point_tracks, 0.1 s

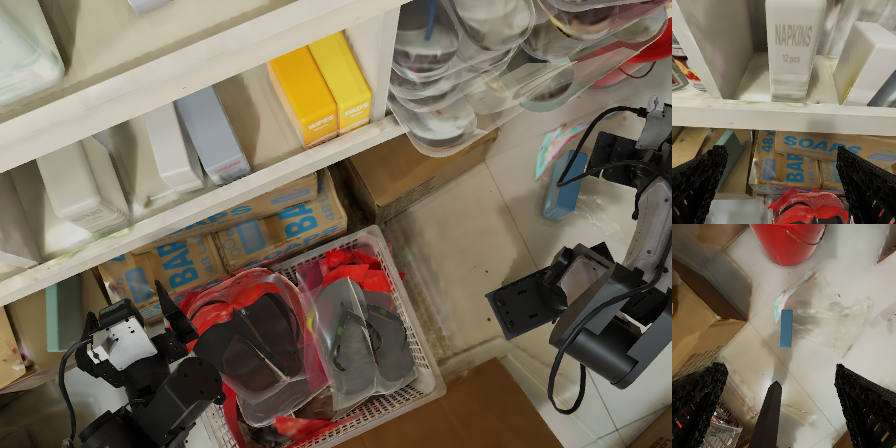R 454 -101 1194, 6 -21 97, 96 26 0, 94. L -272 105 988, -38 -76 53, 90 -42 5, 93. Camera 1558, 0 -16 -99
0: (651.7, 171.0, 1.077)
1: (590.4, 150.1, 1.194)
2: (660.5, 169.3, 1.193)
10: (150.1, 385.3, 0.924)
11: (166.9, 286.5, 0.991)
12: (86.7, 323.8, 0.985)

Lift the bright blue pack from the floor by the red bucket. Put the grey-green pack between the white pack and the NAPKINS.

0: (644.9, 168.5, 1.104)
1: (587.8, 149.7, 1.224)
2: (656.2, 171.1, 1.220)
10: (124.5, 405.4, 0.936)
11: (149.1, 309.4, 1.009)
12: (66.8, 341.6, 1.000)
